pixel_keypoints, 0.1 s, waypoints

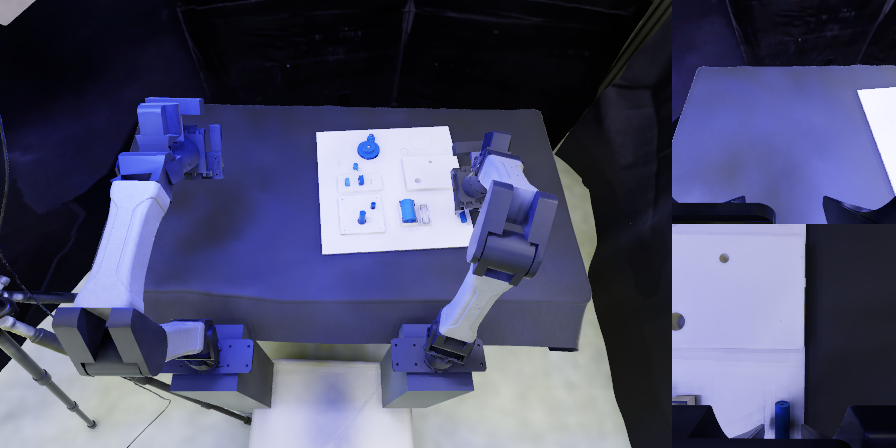R 323 -32 1027, -2 14 99, 100 -7 3, 34. L -278 -118 844, 0 -34 94, 100 2 1, 73. Camera 917, 0 -47 -88

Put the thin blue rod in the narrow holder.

R644468499617482500637480499 L346436500389416500344415500
